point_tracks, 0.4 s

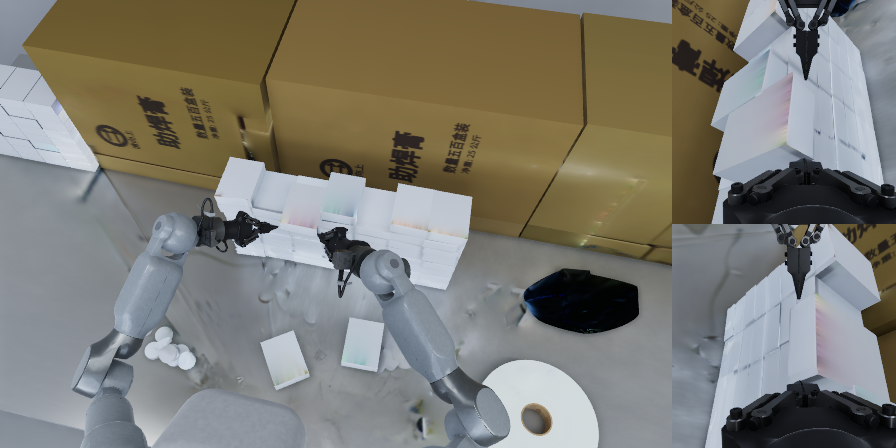R -44 29 1381, -48 -23 84, 10 -97 -21, 2. L -164 8 1397, 76 -6 64, -10 97 20, 2. Camera 1511, -1 -52 -86
0: (341.6, 247.0, 1.280)
1: (319.1, 238.7, 1.384)
2: (319.9, 230.8, 1.379)
10: (236.1, 229.6, 1.320)
11: (275.2, 230.8, 1.399)
12: (275.8, 222.8, 1.395)

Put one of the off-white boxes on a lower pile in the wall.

0: (333.3, 243.8, 1.284)
1: (311.6, 235.9, 1.388)
2: (312.4, 227.7, 1.383)
10: (245.8, 229.5, 1.317)
11: (284.5, 230.5, 1.396)
12: (285.2, 222.4, 1.391)
